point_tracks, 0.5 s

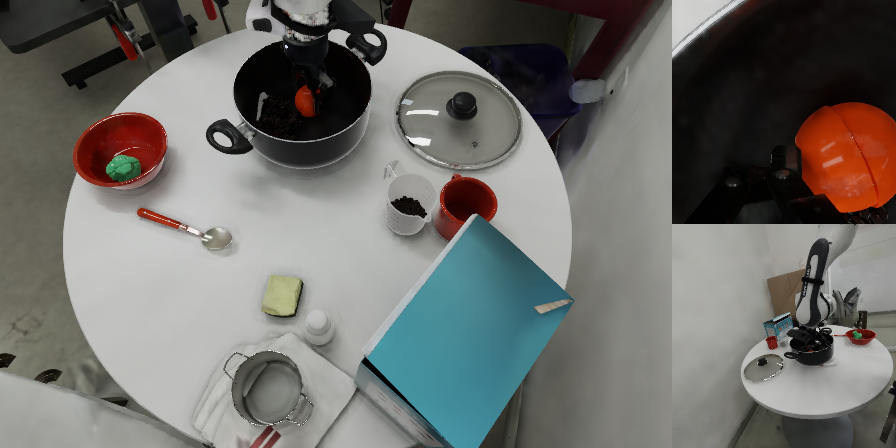R -51 -240 830, 0 45 89, 61 70 -36, 53. Camera 674, 0 -46 -89
0: (305.8, 48.5, 0.723)
1: (298.8, 88.2, 0.843)
2: (321.1, 110.9, 0.817)

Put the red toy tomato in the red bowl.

0: (303.3, 21.6, 0.676)
1: (302.4, 73.9, 0.789)
2: (313.1, 84.6, 0.777)
